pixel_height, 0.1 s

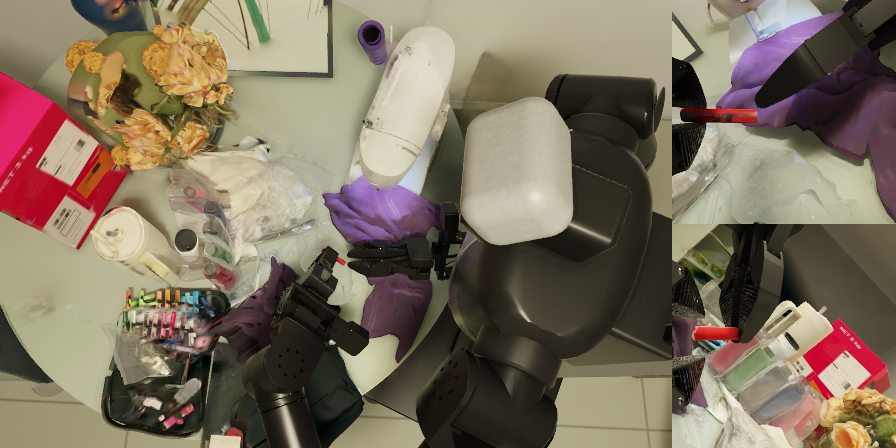R 36 1109 250, -100 0 -2, -2 64 77, 29. L -21 1087 258, 16 73 66, -61 60 -51, 9. Camera 1258, 0 96 28, 100 0 0

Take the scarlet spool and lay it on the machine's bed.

R350260150500500501499 L326253170500500500491
